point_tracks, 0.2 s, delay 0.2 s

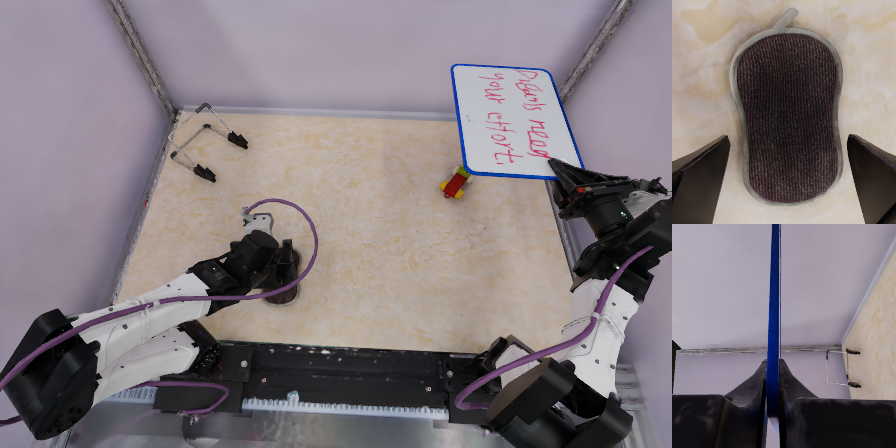R 392 -104 654, -16 -85 50, -2 50 86, 3. L -146 111 870, 18 -16 97, 98 -4 -18, 87. Camera 861, 0 -49 -87
0: (590.3, 223.2, 0.595)
1: (559.7, 161.6, 0.644)
2: (552.8, 169.9, 0.664)
10: (254.5, 287.4, 0.753)
11: (296.1, 270.3, 0.860)
12: (253.0, 271.1, 0.880)

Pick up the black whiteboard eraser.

0: (590.2, 223.2, 0.595)
1: (559.3, 162.1, 0.646)
2: (553.2, 169.3, 0.663)
10: (259.9, 293.5, 0.773)
11: (299.6, 274.8, 0.879)
12: (257.0, 276.2, 0.899)
